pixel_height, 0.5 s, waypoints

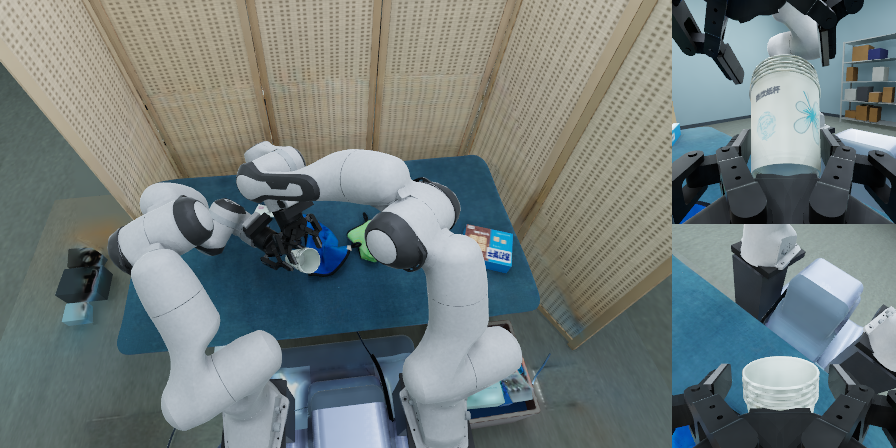R -107 958 544, 38 71 -60, -72 -18 -67, 85. L -146 1027 566, 80 -8 -60, -60 1 -80, 59. Camera 1187, -2 83 56, 100 2 0

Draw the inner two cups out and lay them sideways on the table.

R310260216500500501500 L297259160500500500499
